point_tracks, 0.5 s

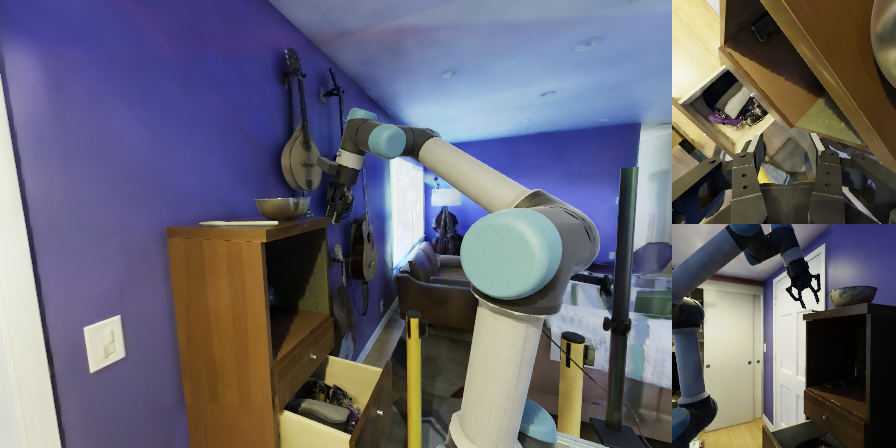R -7 -26 819, -27 90 35, -38 -43 82, 41. Camera 677, -5 -99 -10
0: (344.7, 177.3, 0.777)
1: (337.5, 219.4, 0.794)
2: (329.9, 211.3, 0.843)

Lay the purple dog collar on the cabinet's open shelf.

0: (350.1, 230.4, 0.804)
1: (340.9, 270.4, 0.812)
2: (340.7, 261.4, 0.870)
